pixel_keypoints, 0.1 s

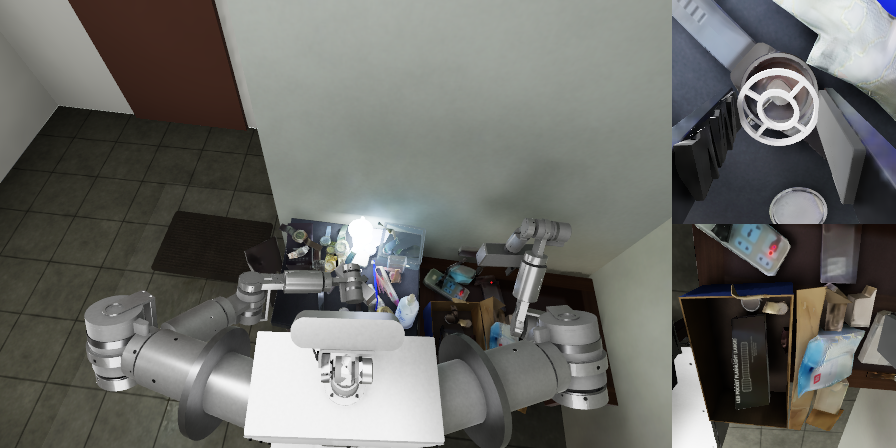R 558 169 1377, 1 53 85, 100 3 -2, 96. L 85 270 1528, 12 42 90, 69 62 -38, 38. Camera 1486, 0 -52 -86

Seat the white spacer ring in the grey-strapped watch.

L519589502526608504517596501
